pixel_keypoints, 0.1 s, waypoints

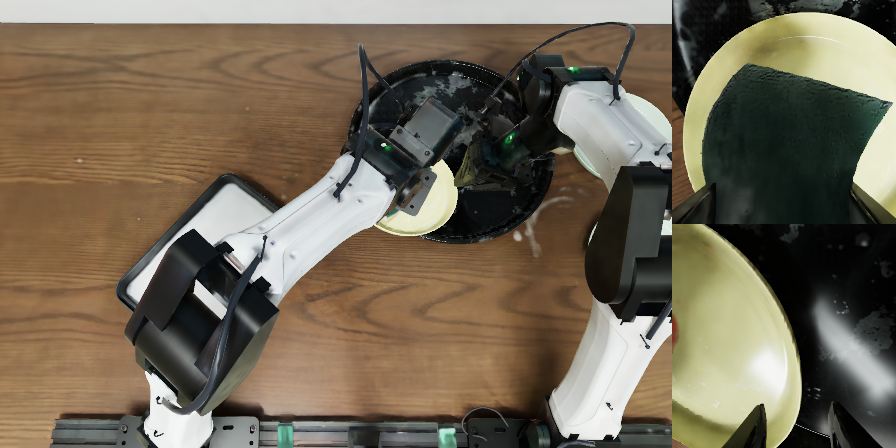R 215 -68 802, -42 39 82, 91 20 37, 30. L 89 -67 748, 13 -8 99, 89 45 -8, 54. Camera 789, -1 -33 -94

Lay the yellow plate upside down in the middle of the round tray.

R675396521614445520635456517 L557434500577448501540421499
